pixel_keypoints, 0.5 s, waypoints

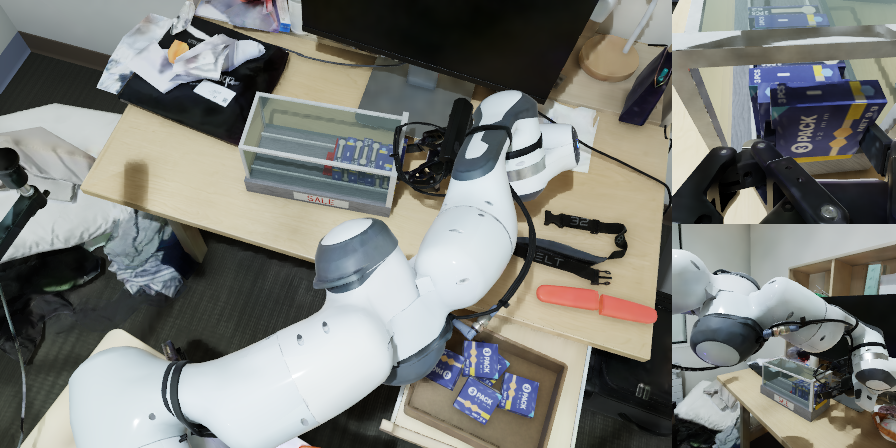R 137 -127 1194, -78 2 62, 30 -87 40, 63. Camera 1122, 0 -43 -90

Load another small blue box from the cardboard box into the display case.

R609397504552438499559384503
